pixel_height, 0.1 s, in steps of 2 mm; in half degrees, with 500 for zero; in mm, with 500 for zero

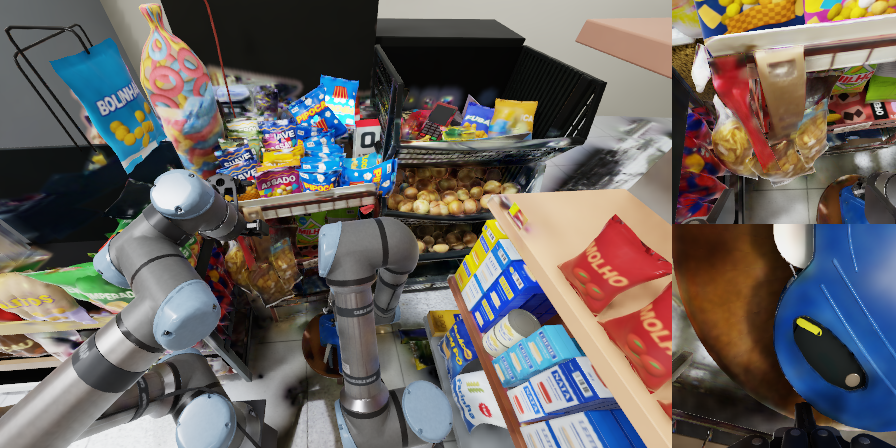R -10 1113 518, -9 98 17, -90 0 -44, 1. L -244 527 451, -3 88 48, 100 0 6, 88. Camera 1404, 0 73 68, 100 1 0

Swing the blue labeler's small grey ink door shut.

R335309154500500500499
